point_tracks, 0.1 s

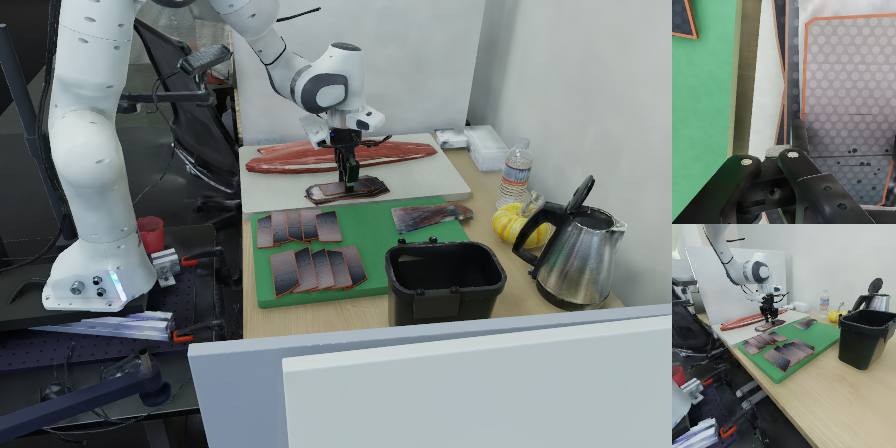R 25 -100 1355, 0 82 57, -27 -55 79, 52. Camera 741, 0 -82 -57
0: (346.6, 140.9, 1.287)
1: (350.0, 191.3, 1.327)
2: (341.9, 177.5, 1.384)

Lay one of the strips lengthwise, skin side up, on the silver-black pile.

0: (347.4, 141.0, 1.289)
1: (351.6, 192.9, 1.323)
2: (341.8, 176.2, 1.391)
